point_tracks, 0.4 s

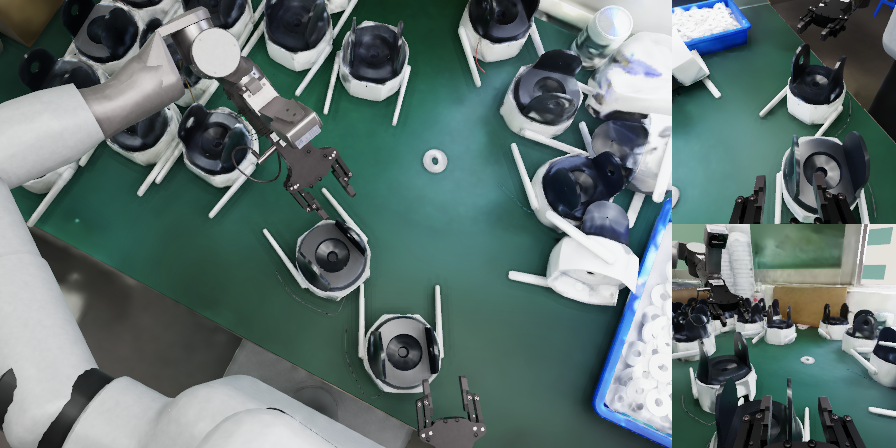R 152 227 795, -10 -97 22, 99 -10 3, 44. L -3 -35 836, 58 74 36, -75 65 -13, 45. Camera 965, 0 -21 -98
0: (458.2, 479.5, 0.768)
1: (422.5, 389.7, 0.794)
2: (467.8, 384.8, 0.795)
10: (284.4, 135.1, 0.793)
11: (317.7, 214.3, 0.832)
12: (350.7, 185.8, 0.841)

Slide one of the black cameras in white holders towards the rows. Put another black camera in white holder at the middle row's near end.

0: (448.9, 447.3, 0.800)
1: (416.9, 361.6, 0.823)
2: (458.4, 357.6, 0.825)
10: (299.0, 164.2, 0.822)
11: (331.9, 238.4, 0.861)
12: (361.5, 212.3, 0.869)
